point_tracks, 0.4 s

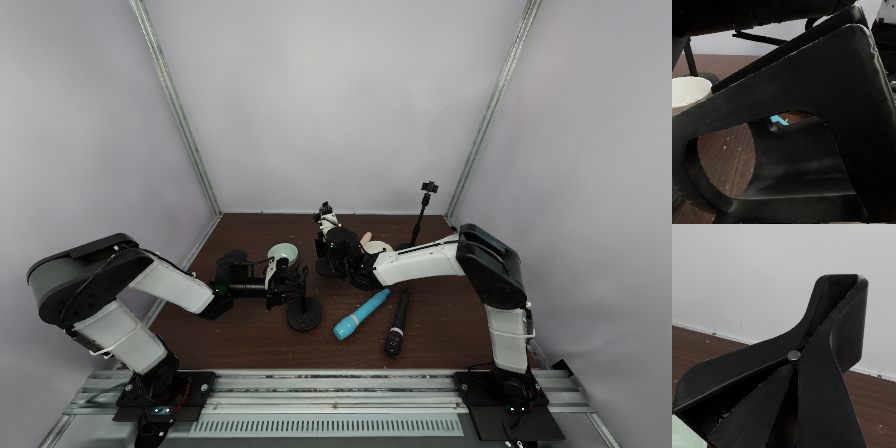R -32 16 712, -29 -51 81, 95 -24 19, 26. L -96 179 634, 98 8 19, 10 62 -78, 24. Camera 670, 2 -79 -62
0: (336.9, 252.4, 0.614)
1: (318.6, 230.9, 0.707)
2: (332.6, 227.2, 0.716)
10: (256.6, 287.2, 0.611)
11: (301.4, 295.1, 0.616)
12: (301.7, 281.9, 0.651)

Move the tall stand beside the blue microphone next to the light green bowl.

0: (331.5, 235.6, 0.649)
1: (315.9, 214.1, 0.736)
2: (321.8, 212.8, 0.741)
10: (256.6, 288.0, 0.612)
11: (301.4, 292.4, 0.629)
12: (301.4, 286.4, 0.644)
